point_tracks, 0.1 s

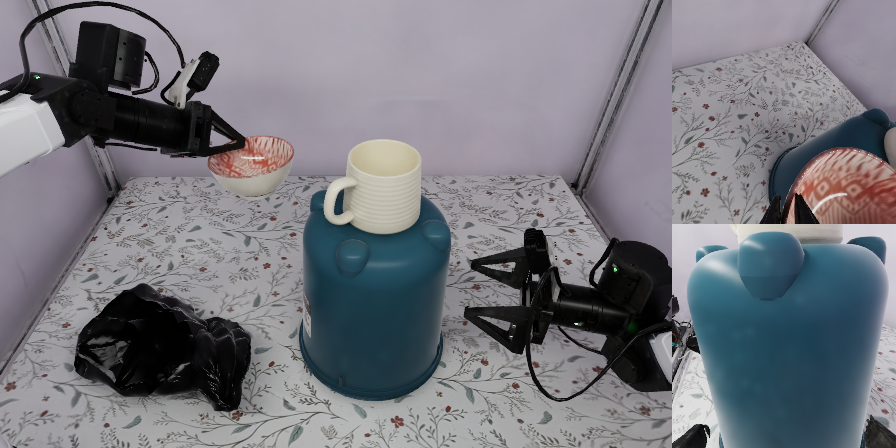R 197 90 628, -95 -16 28, 32 -60 74, 94. L -149 -121 663, 76 7 65, 64 9 -76, 9. Camera 651, -1 -77 -64
0: (571.6, 306.8, 0.595)
1: (473.7, 319.5, 0.586)
2: (480.7, 261.6, 0.670)
10: (151.2, 123.7, 0.585)
11: (239.4, 141.0, 0.652)
12: (230.2, 142.1, 0.673)

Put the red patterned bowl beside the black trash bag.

0: (571.6, 306.9, 0.595)
1: (473.7, 319.6, 0.586)
2: (480.7, 261.7, 0.670)
10: (152.2, 138.3, 0.610)
11: (237.1, 154.2, 0.675)
12: (231.5, 154.2, 0.691)
